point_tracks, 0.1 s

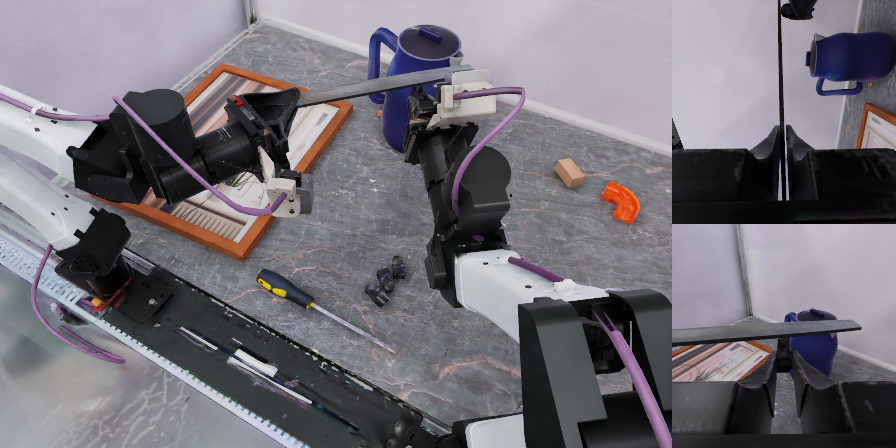R 111 -163 679, -15 -92 36, 99 -12 9, 16. L -52 -155 648, 83 -44 34, 1 62 78, 5. Camera 716, 0 -62 -78
0: (439.9, 182.0, 0.636)
1: (406.9, 102.2, 0.677)
2: (433.4, 99.5, 0.681)
10: (207.3, 137.9, 0.607)
11: (295.1, 109.3, 0.658)
12: (293.7, 93.1, 0.638)

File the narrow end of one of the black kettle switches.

0: (439.8, 183.6, 0.638)
1: (412.6, 103.6, 0.681)
2: (427.3, 102.1, 0.683)
10: (207.7, 138.3, 0.608)
11: (295.0, 108.1, 0.657)
12: (294.0, 95.3, 0.642)
